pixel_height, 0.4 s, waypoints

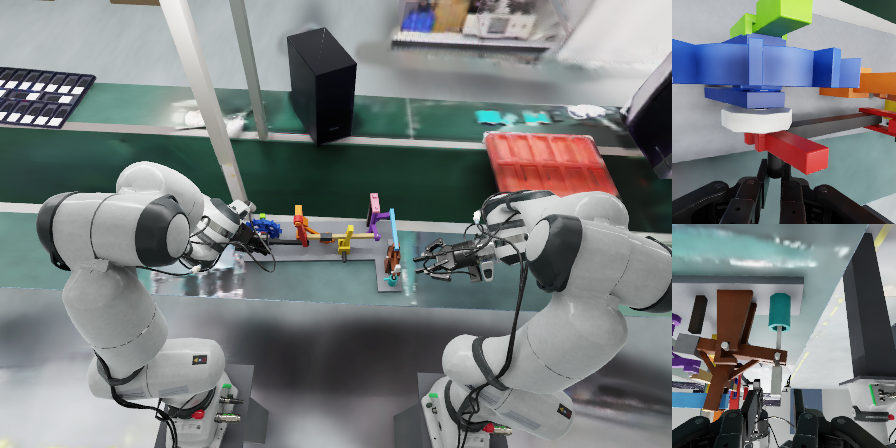R 280 1030 495, -87 50 -1, 3 2 -100, 34. L -207 1102 576, 51 86 2, 86 -51 2, 14. Camera 1185, 2 85 53, 100 -2 0

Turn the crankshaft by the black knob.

R418265155499500500501 L265252071500500500487
